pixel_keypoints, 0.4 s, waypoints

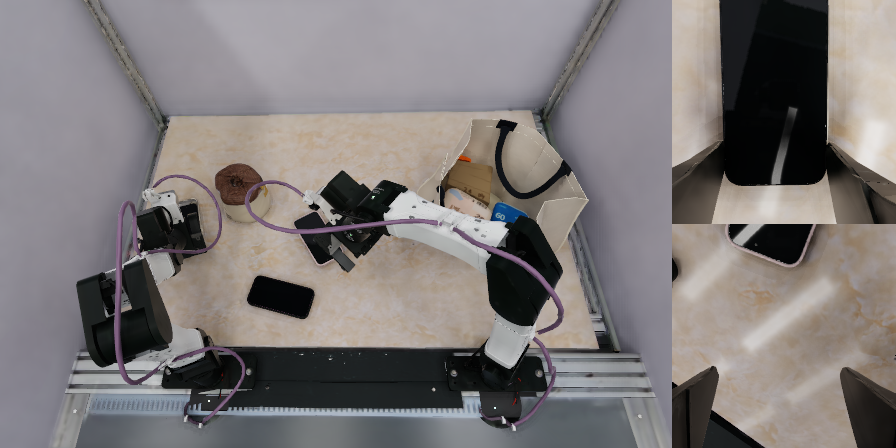R 44 58 926, -24 27 93, 65 -67 35, 86. L -376 49 1051, -14 -25 96, 97 -25 8, 72. Camera 955, -4 -49 -87

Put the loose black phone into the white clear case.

R537520500504565500535515500 L337547482364518484333530485
